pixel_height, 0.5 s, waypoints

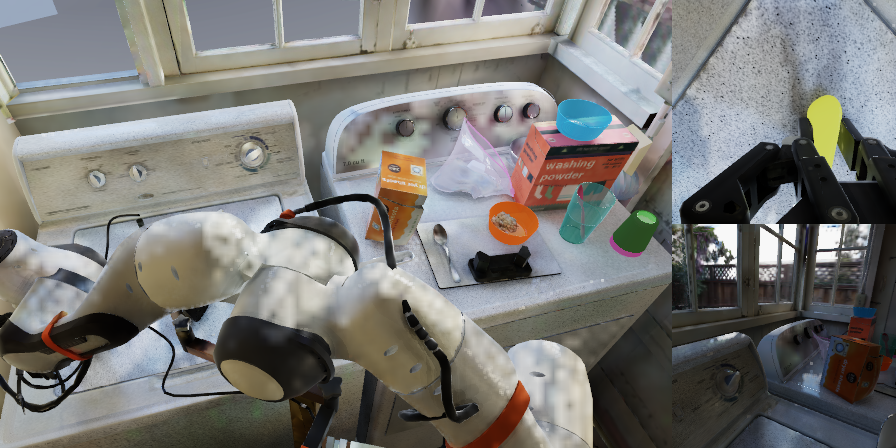R -462 848 468, 3 99 14, -82 -5 57, 22. Camera 869, 1 73 68, 100 -2 0

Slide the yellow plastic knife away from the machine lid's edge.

R098354035501474499478
